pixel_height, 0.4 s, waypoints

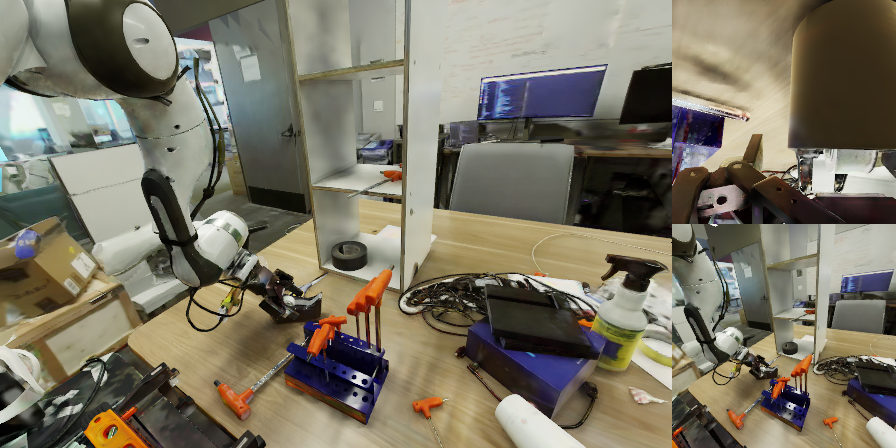R -141 510 591, 72 70 -4, 3 2 100, 82. Camera 553, -3 42 91, 100 8 0

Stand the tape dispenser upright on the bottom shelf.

R301305042502498500447
